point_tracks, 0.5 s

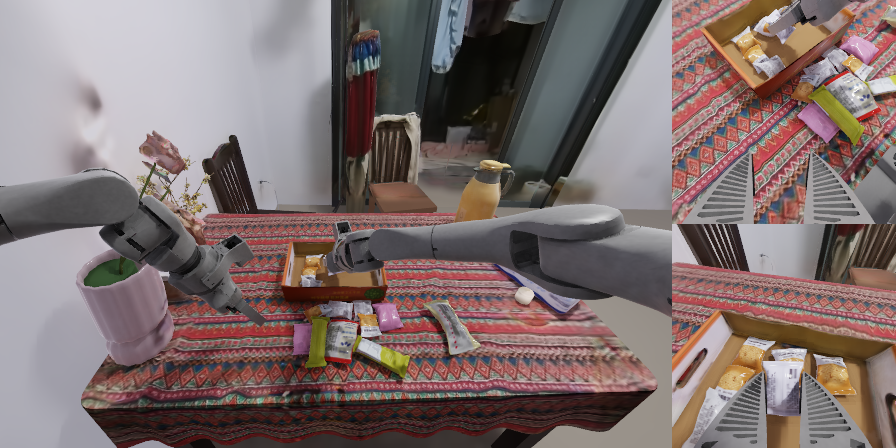R -5 124 895, -19 21 96, 96 -15 23, 46. L -206 211 654, 22 61 76, 76 37 -53, 70. Base. Camera 677, 0 -82 -57
0: (342.4, 258.5, 0.780)
1: (324.8, 263.4, 0.887)
2: (344.1, 259.9, 0.902)
10: (224.0, 290.0, 0.563)
11: (262.2, 322.0, 0.630)
12: (239.9, 301.7, 0.677)
base: (0.000, 0.000, 0.000)

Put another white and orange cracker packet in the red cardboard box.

0: (342.0, 262.0, 0.786)
1: (323.1, 266.6, 0.893)
2: (345.3, 262.5, 0.910)
10: (223.9, 290.0, 0.563)
11: (262.3, 322.1, 0.630)
12: (239.7, 301.5, 0.678)
